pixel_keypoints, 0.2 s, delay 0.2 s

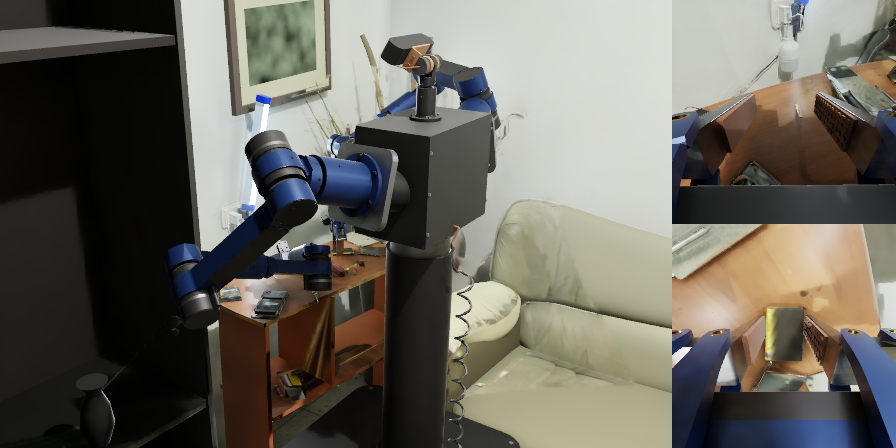R 6 76 2209, 1 94 34, -21 -33 92, 40. L -172 113 1976, -39 16 91, 90 -15 41, 58. Camera 844, 0 -94 -34

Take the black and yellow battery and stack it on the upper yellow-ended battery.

R502482500503538508501536492 L474543517471547516444555514
